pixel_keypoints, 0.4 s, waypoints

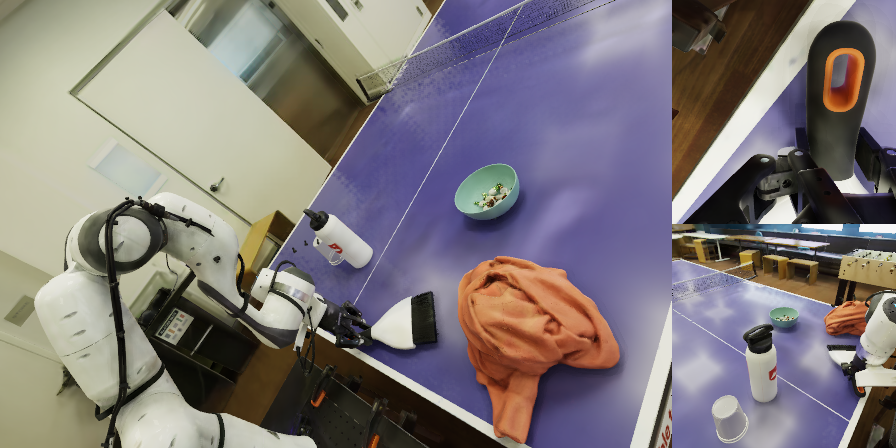R 87 308 1003, 83 49 26, 15 -65 74, 38. Camera 718, -68 -58 -45

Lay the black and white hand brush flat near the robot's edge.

R497637509534668523534658495
